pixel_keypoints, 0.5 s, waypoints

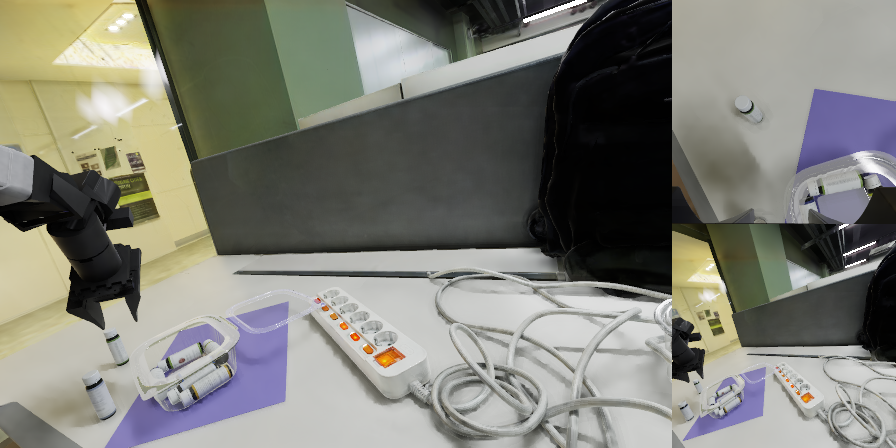R -366 161 549, -14 69 71, 92 -17 34, 46. Camera 329, -22 -95 -23

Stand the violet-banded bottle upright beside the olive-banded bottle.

R310575566288672474331660494
